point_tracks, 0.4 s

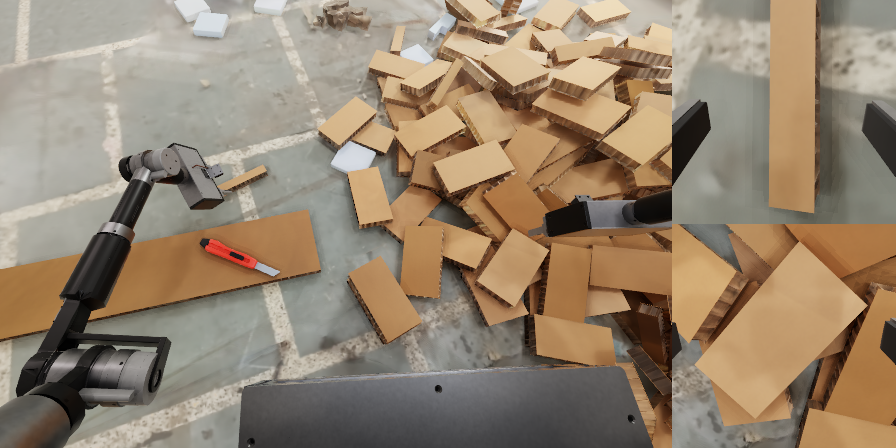R 446 17 633, -5 20 98, 100 -2 5, 82. L -319 -118 869, 20 -6 98, 49 87 -5, 62. Camera 822, 2 -40 -92
0: (608.9, 219.6, 0.516)
1: (531.1, 232.6, 0.630)
2: (579.3, 231.6, 0.636)
10: (193.7, 177.8, 0.752)
11: (228.5, 194.3, 0.867)
12: (214.7, 169.0, 0.871)

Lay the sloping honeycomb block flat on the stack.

0: (529.0, 251.4, 0.573)
1: (464.1, 251.8, 0.679)
2: (504.4, 254.8, 0.700)
10: (193.7, 177.9, 0.752)
11: (228.4, 194.2, 0.867)
12: (214.9, 169.3, 0.871)
